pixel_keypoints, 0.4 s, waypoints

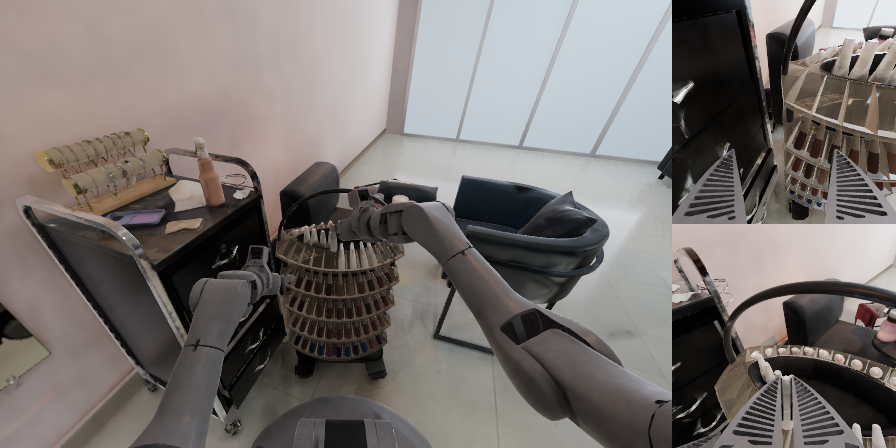R -4 14 865, -42 6 90, 90 -11 43, 11. L -205 169 873, -1 11 99, 100 2 1, 119. Base. Camera 1314, 1 -83 -55

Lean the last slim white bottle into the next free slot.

R511511515493523517500523510 B500500500
